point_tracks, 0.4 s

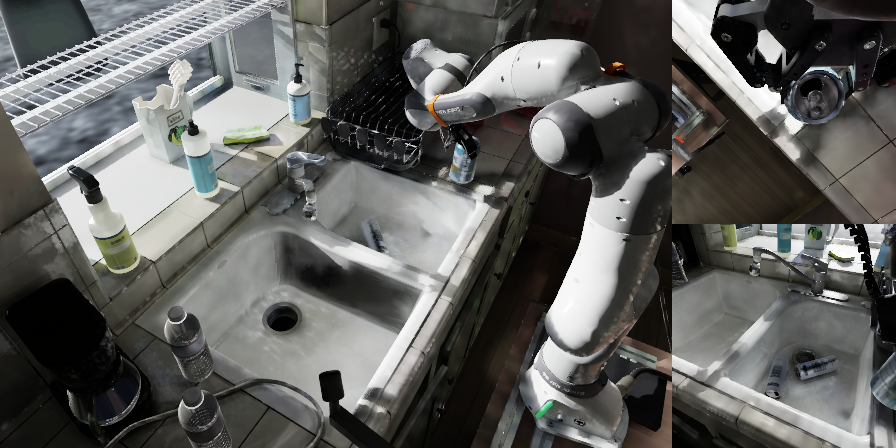R 356 -201 1334, 52 57 64, -26 -61 75, 60. Camera 907, -2 -73 -68
0: (451.1, 118.5, 1.258)
1: (474.4, 157.2, 1.304)
2: (460.8, 142.6, 1.365)

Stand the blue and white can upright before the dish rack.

0: (461.7, 102.3, 1.300)
1: (483.1, 137.6, 1.356)
2: (470.0, 127.1, 1.405)
